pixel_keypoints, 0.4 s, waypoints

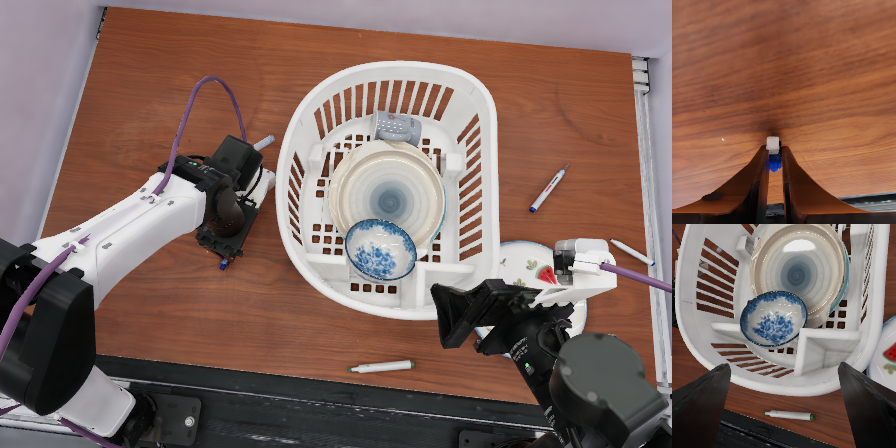R 165 78 526, -25 -68 69, 93 4 38, 87. L -188 50 768, -1 27 96, 92 38 -10, 11. Camera 778, 0 -26 -96

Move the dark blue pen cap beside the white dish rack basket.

R690733500 L385516512407544511396539509
